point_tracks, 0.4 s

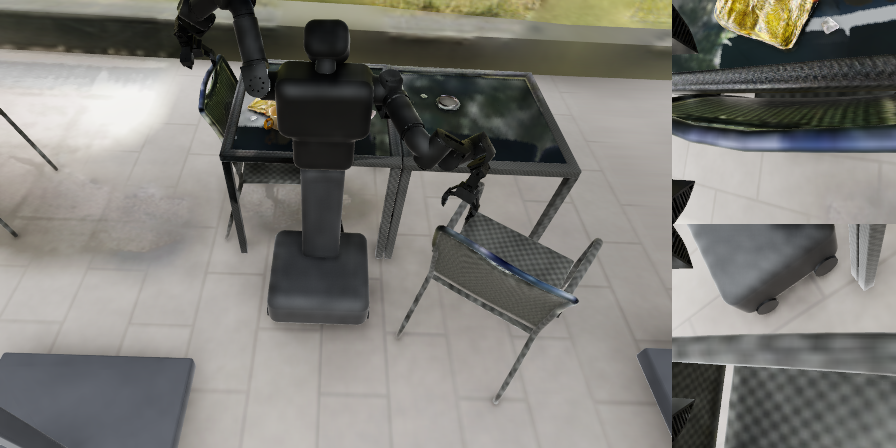R 473 -38 1791, -28 70 66, 82 53 -21, 94. L -582 -688 1959, 10 36 93, -99 8 8, 94. Camera 1299, 4 -64 -76
0: (467.1, 192.4, 1.712)
1: (440.8, 207.2, 1.804)
2: (465.7, 222.0, 1.779)
10: (193.5, 48.5, 1.848)
11: (191.8, 69.7, 1.964)
12: (216.9, 67.0, 1.955)

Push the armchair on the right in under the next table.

0: (464.9, 199.4, 1.743)
1: (441.4, 215.2, 1.831)
2: (461.3, 227.0, 1.811)
10: (193.5, 48.6, 1.848)
11: (191.9, 69.7, 1.964)
12: (217.0, 67.0, 1.955)
